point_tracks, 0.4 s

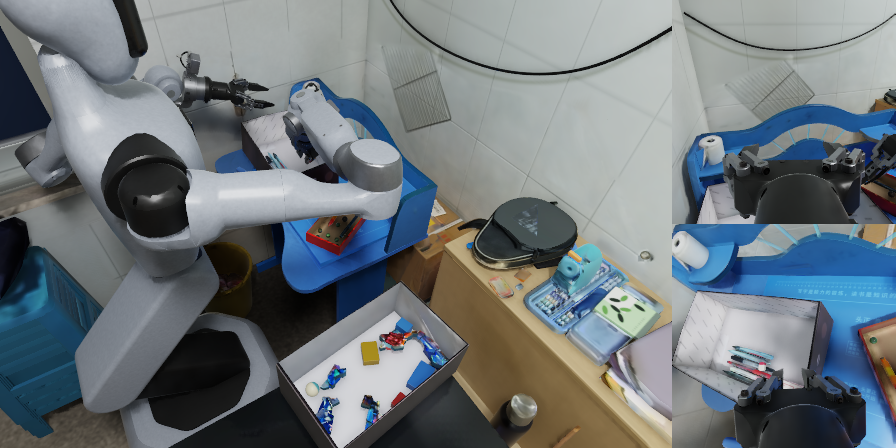R -94 -192 1311, -9 25 96, 67 73 -12, 26. L -195 -374 1302, 91 0 40, 29 69 -66, 90. Camera 992, 0 -69 -73
0: (305.3, 142.2, 1.195)
1: (299.1, 153.8, 1.314)
2: (309.4, 164.9, 1.308)
10: (228.8, 92.0, 1.254)
11: (273.6, 106.6, 1.266)
12: (266.5, 88.0, 1.339)

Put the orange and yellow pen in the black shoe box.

0: (320.5, 172.2, 1.166)
1: (316.2, 185.4, 1.284)
2: (328.2, 192.6, 1.277)
